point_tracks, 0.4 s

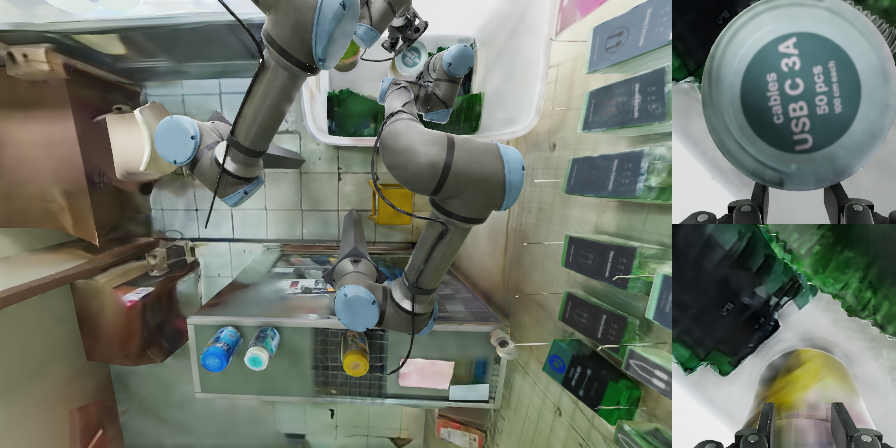R 323 -553 980, 0 -39 92, -70 66 28, 41. L 230 -651 972, 24 -9 97, -70 67 24, 40. Camera 1257, -6 20 -98
0: (435.0, 68.4, 0.870)
1: (430.5, 66.5, 0.972)
2: (417.5, 80.0, 0.989)
10: (398.8, 24.1, 0.856)
11: (393.0, 51.9, 0.979)
12: (405.5, 38.1, 0.965)

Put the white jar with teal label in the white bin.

0: (434.3, 68.3, 0.873)
1: (429.6, 66.3, 0.975)
2: (416.9, 79.6, 0.992)
10: (399.0, 25.3, 0.859)
11: (393.5, 52.9, 0.982)
12: (405.8, 39.3, 0.968)
